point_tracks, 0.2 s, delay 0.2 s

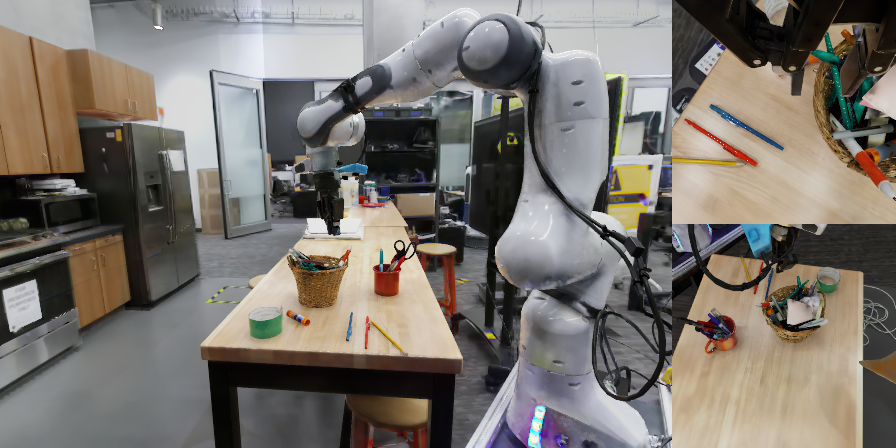R -6 19 949, 15 98 10, -41 -3 91, 34. Camera 419, -1 -98 -18
0: (327.4, 187.7, 0.936)
1: (338.0, 231.4, 0.924)
2: (330.1, 230.4, 0.973)

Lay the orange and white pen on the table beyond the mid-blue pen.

0: (333.0, 196.4, 1.015)
1: (350.7, 234.1, 1.015)
2: (338.7, 234.7, 1.056)
